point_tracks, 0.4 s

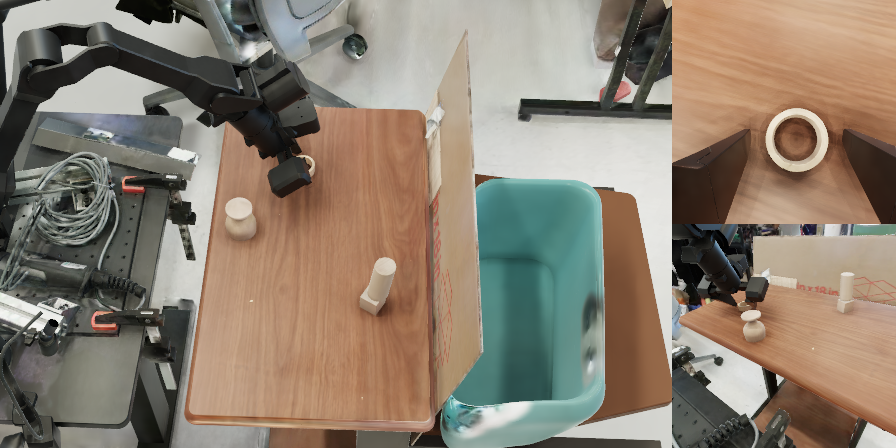R -59 -98 1540, 47 42 78, 26 78 -57, 64. Camera 1195, 0 -60 -80
0: (261.8, 128.7, 1.446)
1: (294.3, 146.0, 1.564)
2: (306.5, 184.0, 1.516)

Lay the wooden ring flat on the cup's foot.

0: (261.6, 128.7, 1.446)
1: (296.4, 153.2, 1.554)
2: (303.8, 176.4, 1.525)
